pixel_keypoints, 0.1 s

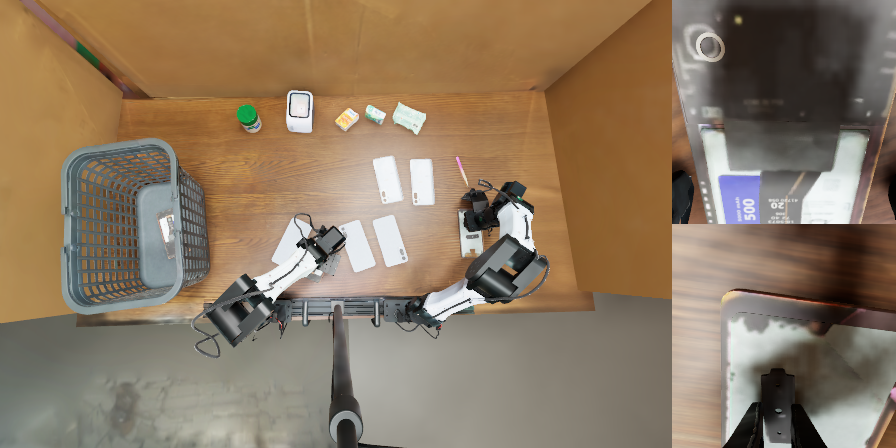R 459 -1 1010, -3 17 98, 99 -14 6, 14. L -59 119 998, 0 16 99, 92 39 -6, 95. Camera 1019, 0 -15 -99

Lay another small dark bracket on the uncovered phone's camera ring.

R650490502628501502634500502 L481548498500560499467540498
